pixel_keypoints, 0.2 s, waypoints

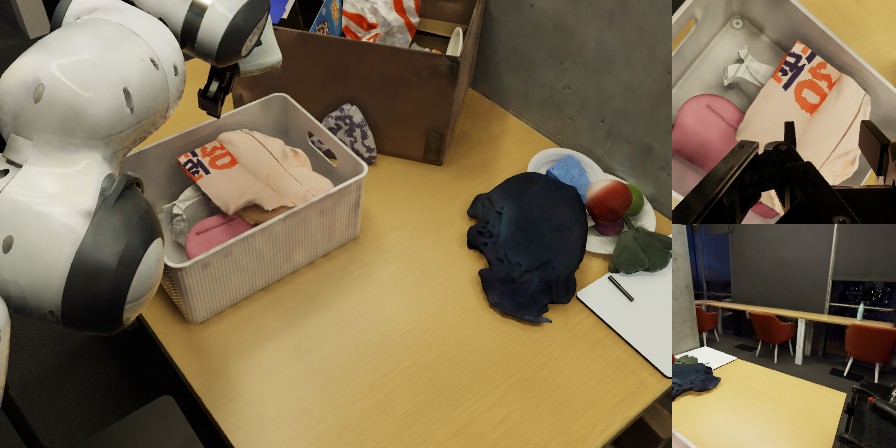R -181 -196 1086, -25 42 87, 28 -83 48, 50. Camera 959, 0 -69 -72

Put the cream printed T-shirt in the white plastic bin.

R399197444378314443400246455
